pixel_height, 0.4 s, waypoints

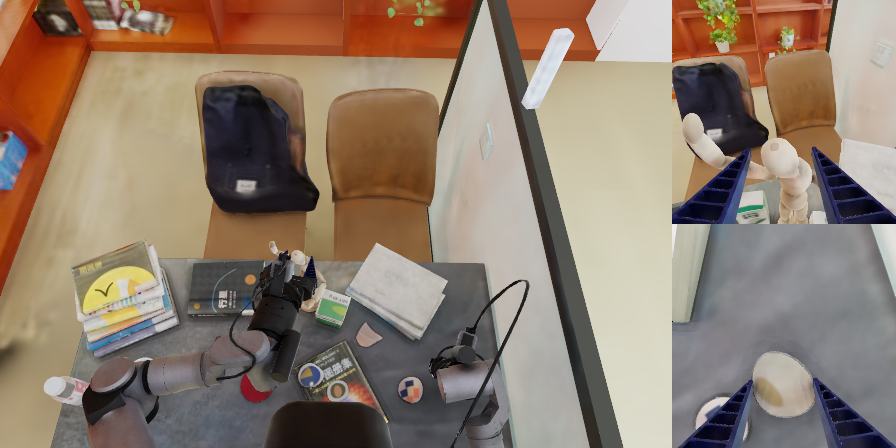R 318 1220 215, 12 95 29, 93 0 -37, 56. L -74 972 435, 23 28 93, 97 0 -24, 59. Camera 1278, 1 88 47, 100 -1 0

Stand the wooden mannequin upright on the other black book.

R450373058500500500488 L300253305500500500499
